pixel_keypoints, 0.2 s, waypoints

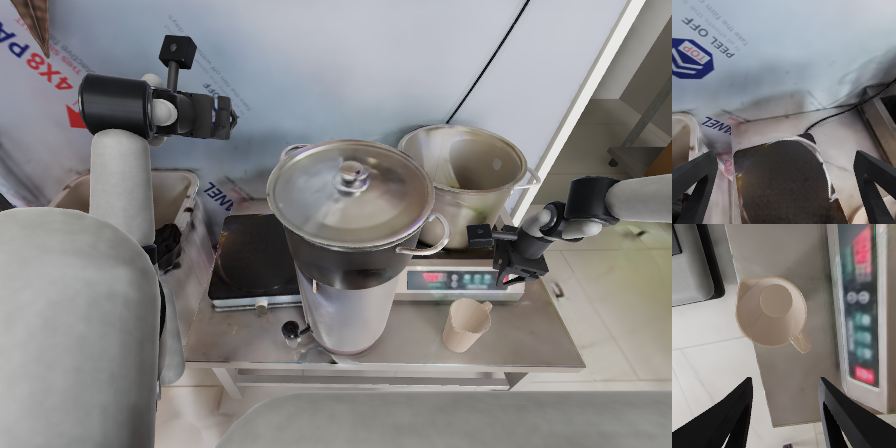R 337 104 680, -16 68 71, 18 -69 70, 42. L -228 -194 600, 17 -26 95, 98 14 -13, 87. Base. Camera 821, 0 -70 -71

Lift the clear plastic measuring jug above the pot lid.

R689523531659597527654558530 L332334500405345500347336501 B500500499
